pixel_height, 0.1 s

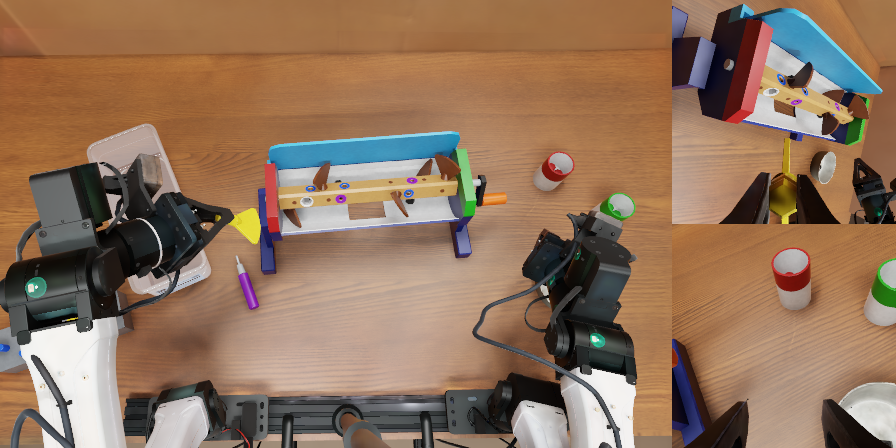R 357 746 236, 23 62 75, 92 13 -38, 40. L -150 595 218, 56 65 51, 62 -74 26, 13. Camera 917, 1 94 33, 100 -1 0

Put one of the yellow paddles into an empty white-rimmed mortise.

R530229201517454491501 L269222314468503471487
